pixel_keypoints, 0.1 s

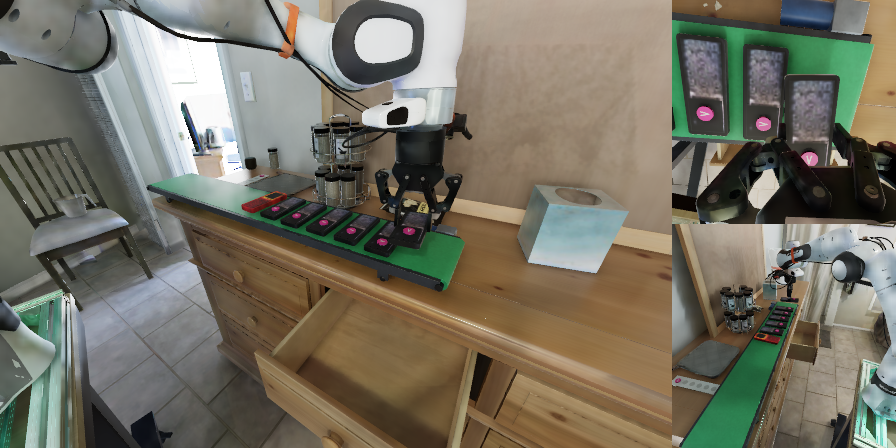R 140 -2 479, 5 90 44, 89 16 -43, 53. Camera 335, -4 -88 -47

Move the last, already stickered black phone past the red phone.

R597414515580505504597511538
